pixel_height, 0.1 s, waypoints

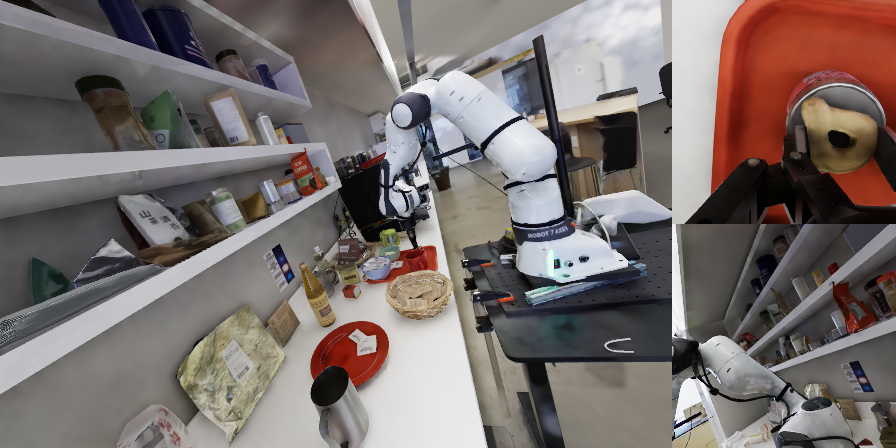R 237 485 1097, 0 100 0, -26 0 -97, 46. Camera 547, -8 20 98, 93 36 0

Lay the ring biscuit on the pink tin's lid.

R416248058500499500499
